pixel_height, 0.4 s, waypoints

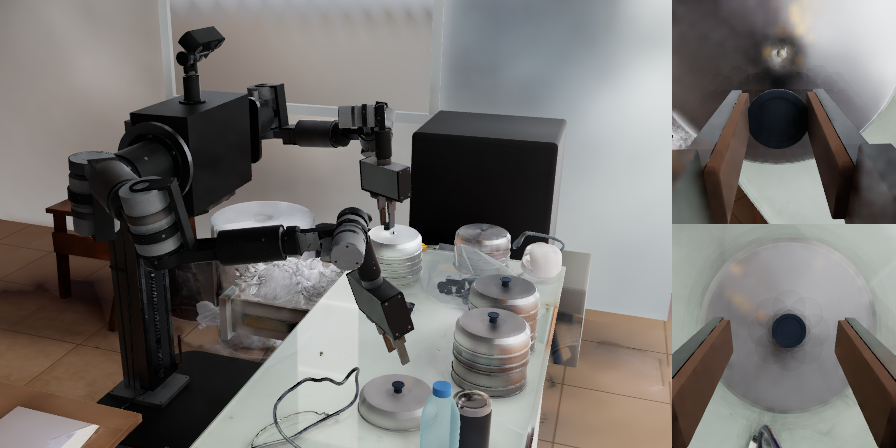R 116 725 1279, 30 94 15, 43 0 -90, 44. L 136 687 1898, 8 99 7, 67 0 -75, 23. Camera 852, 0 34 94, 100 0 0

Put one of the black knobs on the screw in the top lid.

R397352127500500500501 L388223161500500500477
